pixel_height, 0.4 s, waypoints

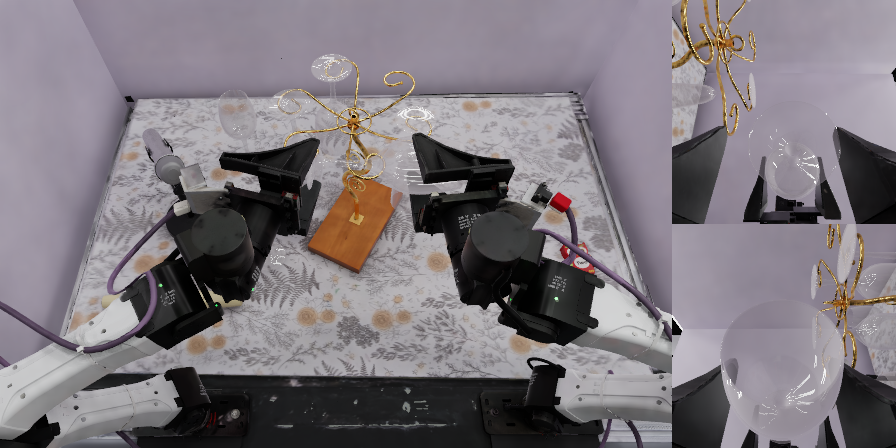R 99 521 409, -9 0 100, 0 100 0, 75. L -51 531 409, 28 2 96, 2 -100 1, 89. Camera 934, -2 86 52, 100 3 0

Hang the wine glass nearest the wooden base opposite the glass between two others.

R422161413499500501486 L307161414503501495501
